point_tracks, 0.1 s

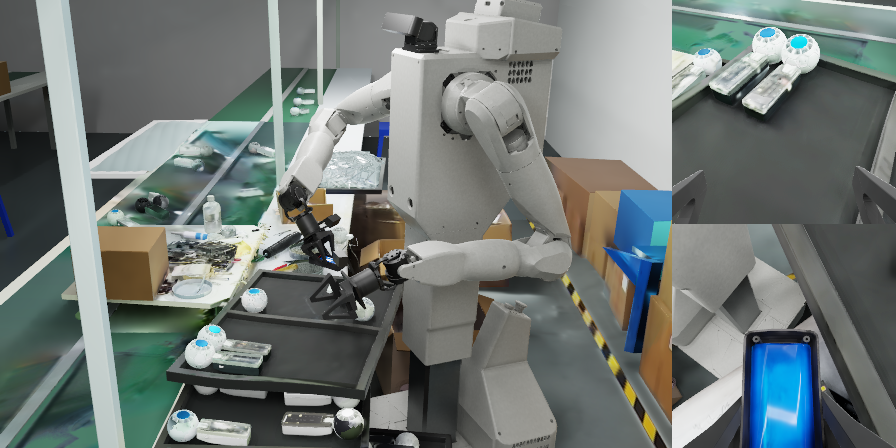R -23 104 2030, 51 86 -5, -56 28 -78, 44. L -36 194 1638, -88 44 -16, -32 -31 89, 89. Camera 907, 0 -94 -34
0: (307.3, 224.4, 2.036)
1: (334.4, 256.1, 2.055)
2: (321.9, 263.2, 2.005)
10: (365.3, 283.1, 1.658)
11: (313.9, 297.0, 1.687)
12: (328.0, 316.4, 1.589)

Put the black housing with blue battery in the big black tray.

0: (308.4, 218.4, 2.019)
1: (331.8, 253.5, 2.015)
2: (319.8, 257.7, 1.985)
